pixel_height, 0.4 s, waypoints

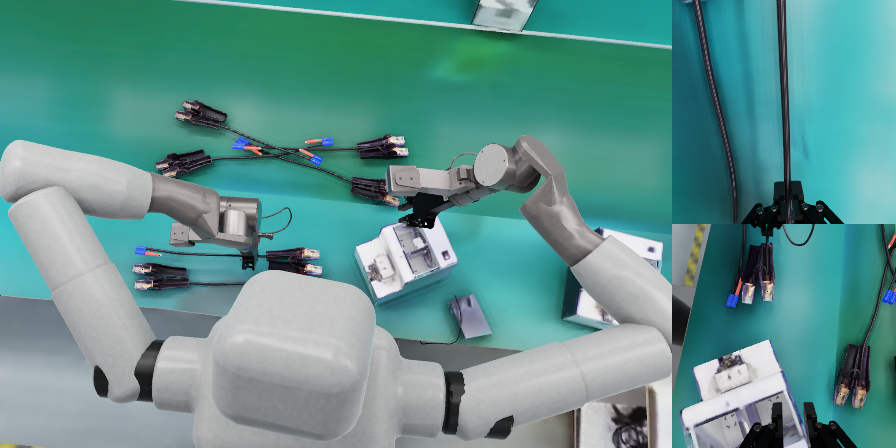R 145 1000 343, -50 86 -1, -2 -1 100, 17. L -164 1171 303, -1 100 1, 4 -1 100, 5. Camera 1217, 1 95 31, 100 -1 0

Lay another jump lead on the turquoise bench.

R405214217500500500501 L255257027500500500495
